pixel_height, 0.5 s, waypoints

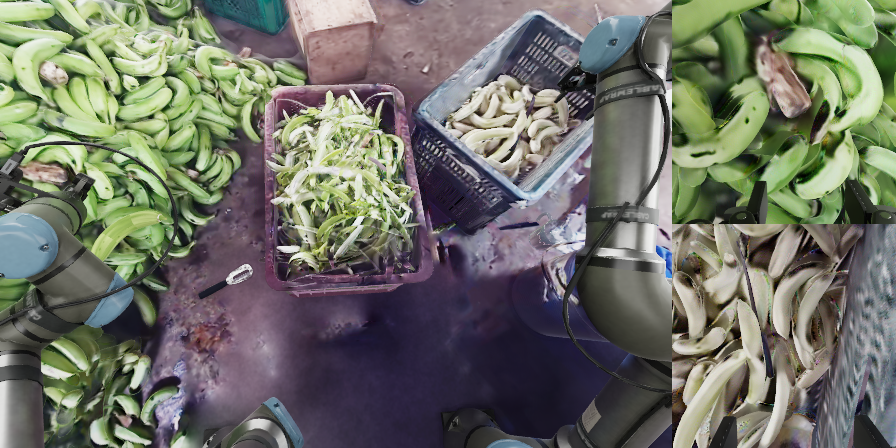R 587 594 504, 3 100 9, 81 3 -58, 76. L -525 602 262, -45 70 56, 57 -26 78, 56. Camera 925, 3 95 32, 100 -3 0

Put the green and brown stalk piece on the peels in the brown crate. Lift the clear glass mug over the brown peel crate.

R582108350496492498509 L064191336541456486501
